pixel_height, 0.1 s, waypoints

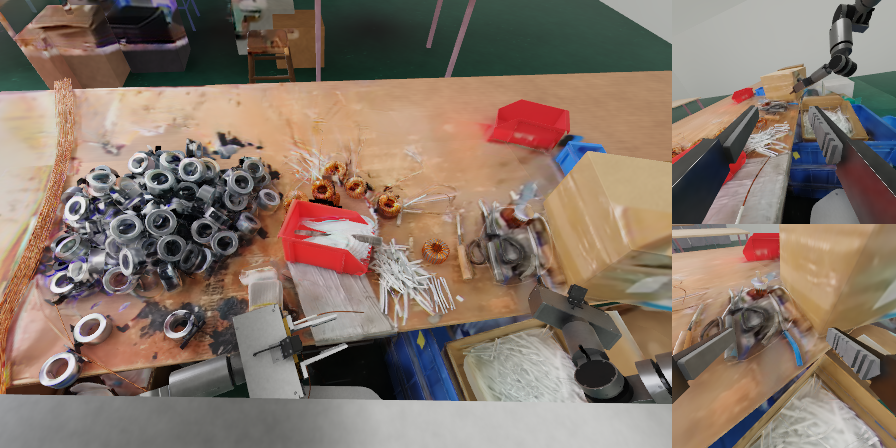R 564 686 341, 40 48 78, 89 0 -46, 78. L 18 539 178, 93 5 36, 35 20 -92, 42. Base. Camera 809, 3 80 60, 100 -4 0

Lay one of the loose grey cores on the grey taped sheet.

R560289123501501500500 L334333271501500500499 B504499478
